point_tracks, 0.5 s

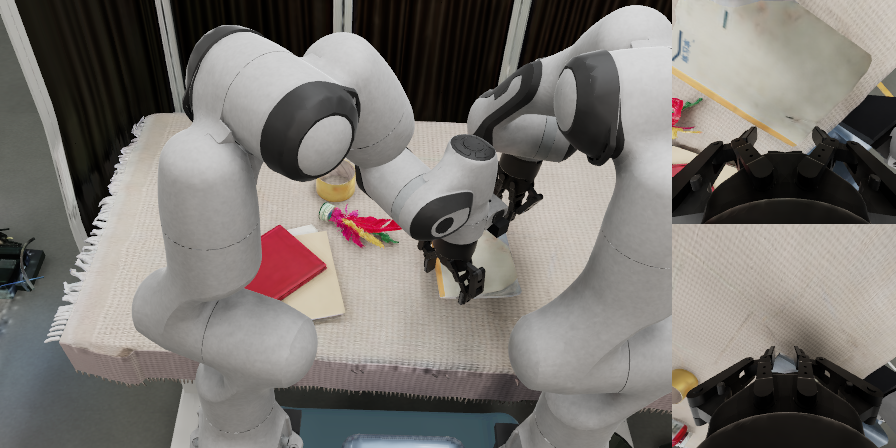R 331 -30 1380, -11 72 69, 58 61 -54, 30. L 203 110 1277, -1 69 73, 59 59 -55, 85. Camera 1098, 0 -68 -73
0: (520.3, 162.0, 1.297)
1: (493.7, 201.7, 1.393)
2: (511.4, 216.6, 1.366)
10: (454.9, 239.9, 1.189)
11: (466.1, 302.3, 1.248)
12: (427.5, 265.8, 1.306)

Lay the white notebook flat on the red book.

0: (494.2, 161.1, 1.288)
1: (469.8, 201.7, 1.383)
2: (484.6, 217.5, 1.352)
10: (413.1, 220.0, 1.190)
11: (424.2, 283.8, 1.248)
12: (394.0, 244.5, 1.311)
